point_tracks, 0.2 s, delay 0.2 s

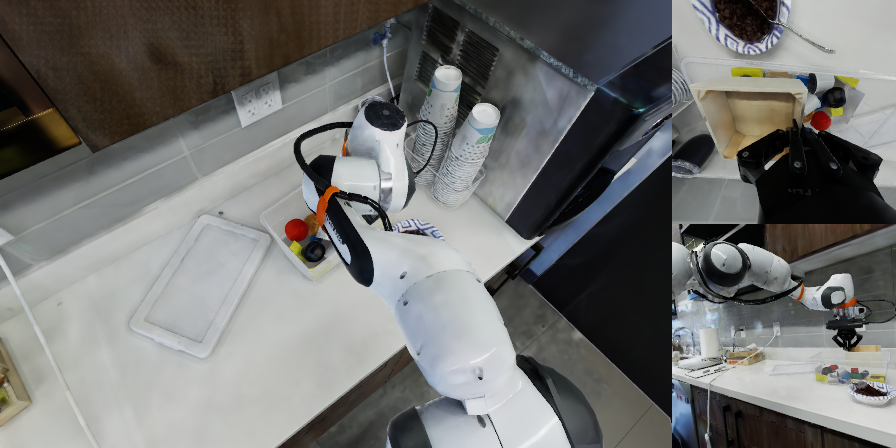R 13 -49 945, -19 36 91, -72 58 -38, 5. Camera 911, 0 -52 -85
0: (353.1, 179.6, 0.835)
1: (345.4, 200.2, 0.949)
2: (337.8, 206.1, 0.940)

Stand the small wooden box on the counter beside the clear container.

0: (347.5, 165.9, 0.781)
1: (339.9, 189.6, 0.895)
2: (333.4, 194.7, 0.888)
